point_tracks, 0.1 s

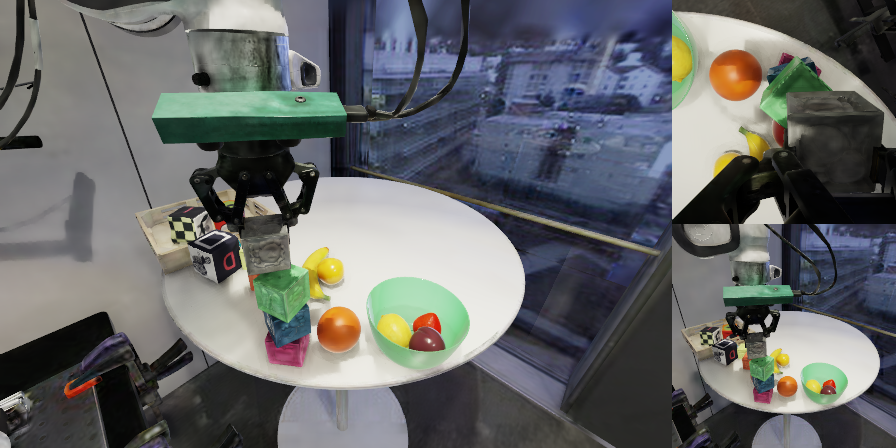R -90 18 357, -2 87 50, -97 10 -20, 48. Camera 399, -1 -88 -48
0: (253.5, 143.6, 0.297)
1: (292.6, 235.0, 0.364)
2: (238.0, 240.8, 0.350)

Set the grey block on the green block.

0: (267.2, 156.2, 0.303)
1: (289.8, 246.6, 0.363)
2: (267.5, 249.5, 0.358)
